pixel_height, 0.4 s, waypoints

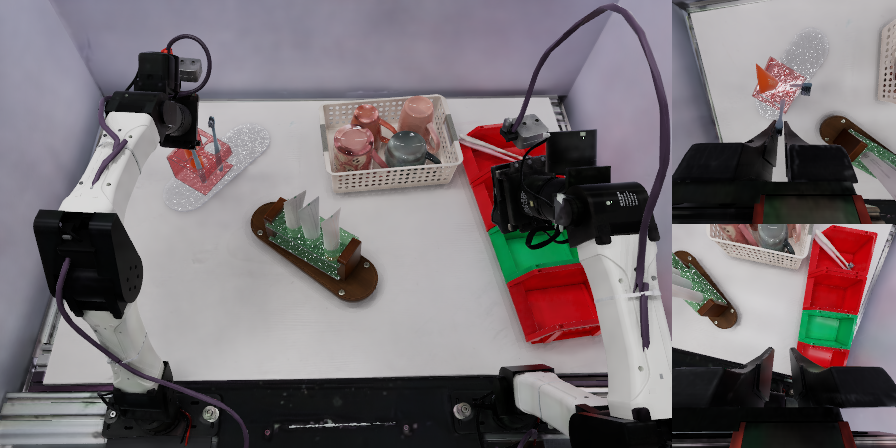R 269 676 428, -17 76 63, 96 0 27, 24. L -288 760 645, -2 78 62, 100 6 -4, 11. Camera 946, 0 86 52, 100 0 0

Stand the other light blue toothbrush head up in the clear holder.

R506212270500500500499 L193143177499501501489
